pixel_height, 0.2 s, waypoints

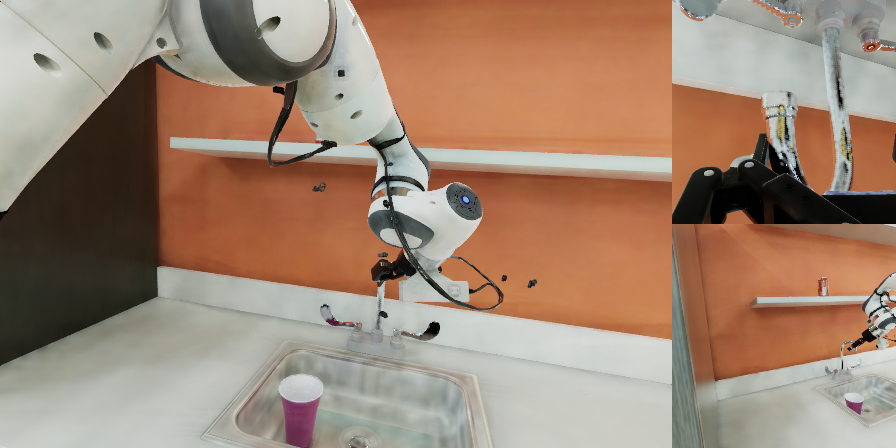R 158 255 801, -14 65 75, -98 0 -18, 87. Camera 450, 1 15 99, 100 -6 0

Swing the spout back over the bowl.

R386284192503501502501
